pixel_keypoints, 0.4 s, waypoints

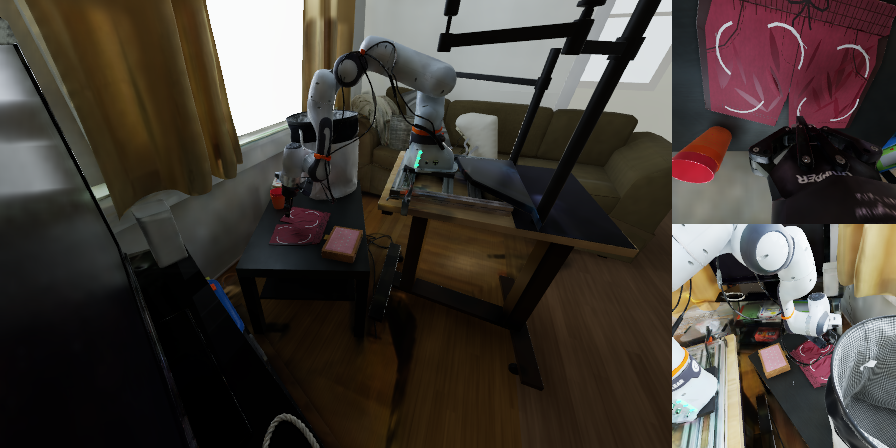R -237 -45 1285, -16 83 54, -1 54 -84, 1. Camera 744, 0 -83 -55

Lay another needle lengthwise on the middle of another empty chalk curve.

R449466513447497508447498515
